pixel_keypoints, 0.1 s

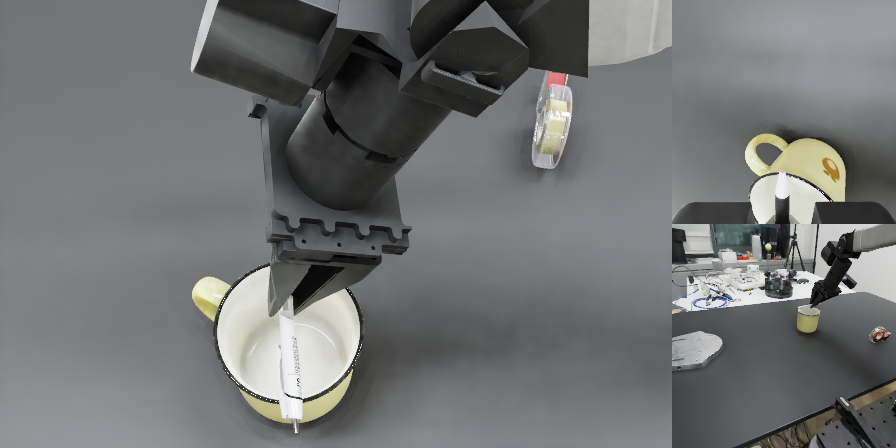R -31 48 478, -39 46 80, 91 10 39, 8. Camera 557, 0 -45 -89

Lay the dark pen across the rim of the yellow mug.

R529488512432620512466623507
